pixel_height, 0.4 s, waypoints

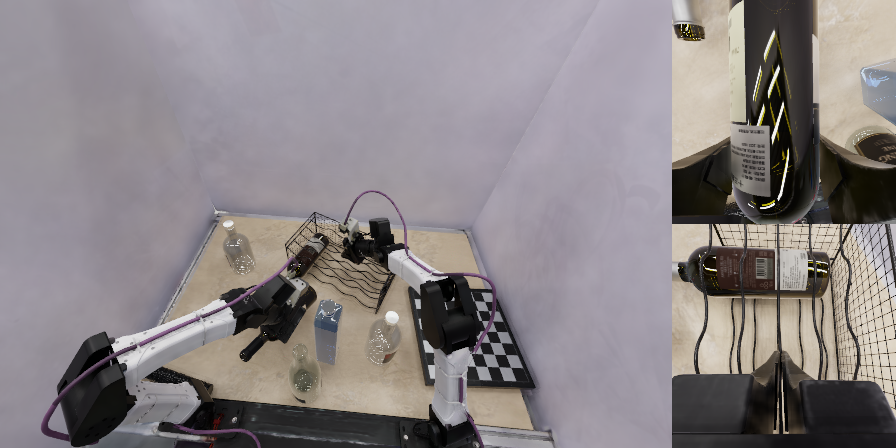R 49 750 580, -73 51 46, 51 -4 86, 3. L -147 767 331, 18 89 42, 84 8 -53, 74. Camera 873, 2 72 70, 100 -3 0

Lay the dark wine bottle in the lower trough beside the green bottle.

R347255128500499498497 L285318101499499501459
